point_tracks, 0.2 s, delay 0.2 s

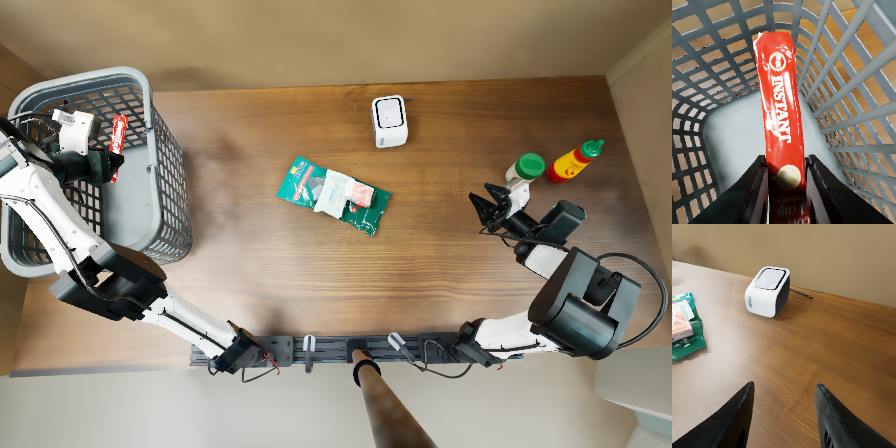R 360 -77 858, -52 -68 52, 84 -53 16, 47. L -493 -144 763, 14 -35 93, 98 19 -7, 25. Camera 905, -2 -29 -96
0: (520.6, 225.8, 0.795)
1: (471.3, 199.8, 0.852)
2: (492.2, 185.9, 0.863)
10: (64.5, 169.2, 0.651)
11: (121.3, 160.2, 0.761)
12: (102.2, 156.5, 0.764)

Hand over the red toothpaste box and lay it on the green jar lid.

0: (514.2, 217.3, 0.773)
1: (460.6, 196.6, 0.828)
2: (479.6, 178.8, 0.836)
10: (45.0, 158.3, 0.574)
11: (109.0, 144.8, 0.680)
12: (87.5, 137.5, 0.679)
